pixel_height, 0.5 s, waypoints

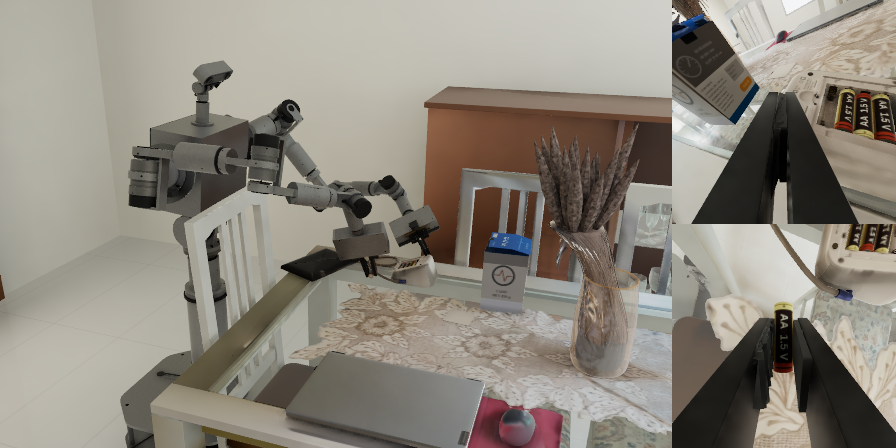R 100 763 1702, 25 89 38, 97 -21 -14, 13. L 273 750 1829, 19 29 -94, -90 43 -5, 0. Camera 836, 0 34 94, 100 0 0

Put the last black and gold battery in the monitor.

R399261080490512480494 L425249086
